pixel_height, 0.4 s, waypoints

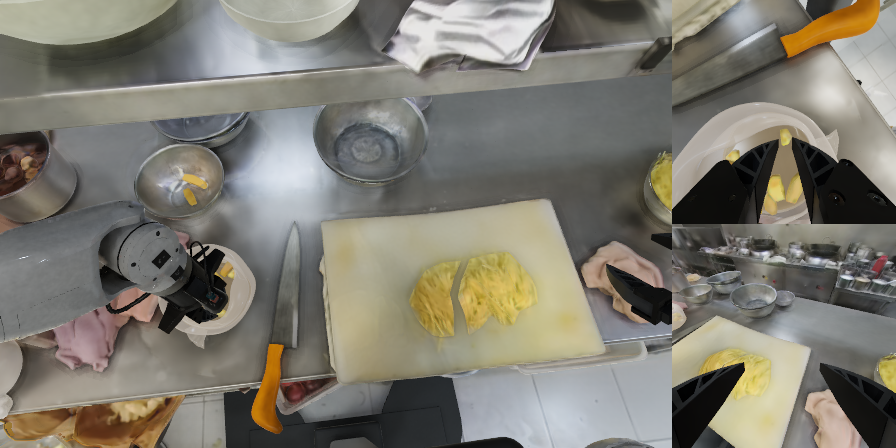R 420 546 199, -40 58 71, 87 -1 50, 89. L -215 739 176, 17 98 -9, -48 1 -88, 26. Camera 773, 0 91 42, 100 0 0

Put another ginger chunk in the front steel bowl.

L219311016500500500474
